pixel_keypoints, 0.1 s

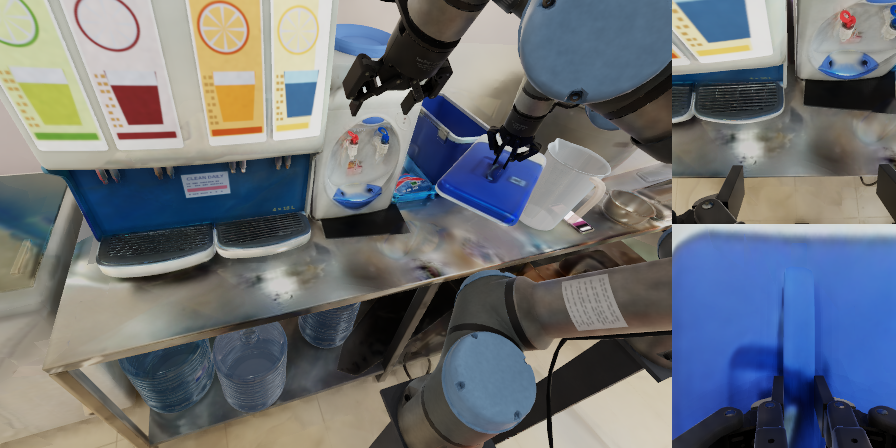R 456 -171 896, 1 58 81, 80 48 -35, 22. L 69 -184 530, -27 30 92, 94 -13 32, 87. Camera 765, 12 -71 -69

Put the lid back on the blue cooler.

R681351506658403500665407509 L578247500571331501511333498
